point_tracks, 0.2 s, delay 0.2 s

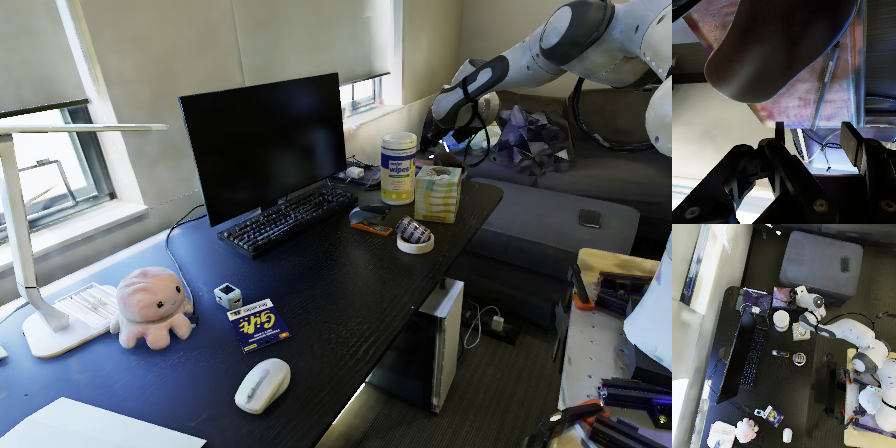R 318 -264 1337, -20 48 85, -75 48 -45, 52. Camera 521, -6 -89 -45
0: (444.2, 122.4, 1.234)
1: (435.5, 142.9, 1.353)
2: (422.0, 151.2, 1.320)

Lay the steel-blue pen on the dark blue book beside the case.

0: (458.3, 95.3, 1.172)
1: (450.8, 117.9, 1.298)
2: (430.5, 129.7, 1.248)
